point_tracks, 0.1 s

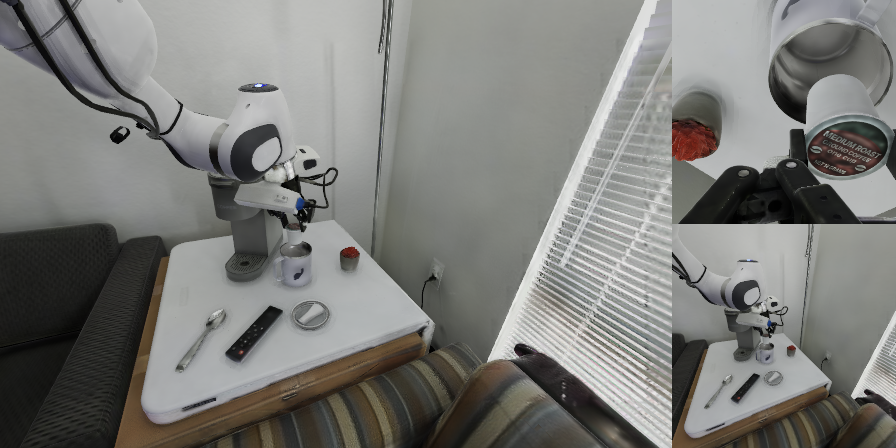R -109 5 710, 7 70 71, -95 -17 27, 49. Camera 500, 3 -89 -45
0: (284.9, 189.4, 0.625)
1: (306.4, 228.1, 0.700)
2: (282.4, 223.5, 0.719)

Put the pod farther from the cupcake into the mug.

0: (285.5, 190.1, 0.629)
1: (300.2, 227.1, 0.710)
2: (290.4, 225.2, 0.718)
